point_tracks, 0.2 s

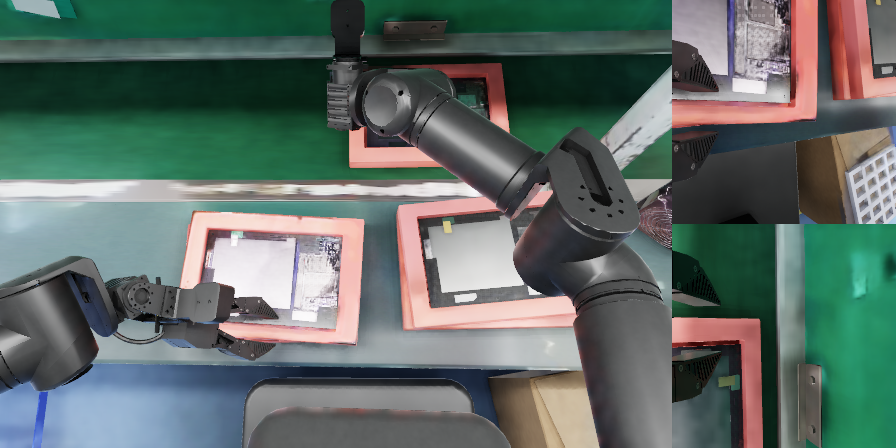R 37 -258 899, 4 -30 95, 100 0 -5, 45. L -113 174 782, 60 28 75, -7 95 -30, 38. Camera 852, -4 -31 -95
0: (355.6, 88.7, 0.785)
1: (338.7, 86.8, 0.900)
2: (373.2, 86.4, 0.897)
10: (207.4, 320.9, 0.693)
11: (264.4, 348.8, 0.774)
12: (268.6, 312.6, 0.791)

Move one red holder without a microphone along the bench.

0: (355.7, 88.5, 0.784)
1: (338.7, 86.6, 0.900)
2: (373.3, 86.2, 0.897)
10: (207.4, 321.6, 0.693)
11: (265.2, 344.1, 0.776)
12: (268.1, 318.6, 0.788)
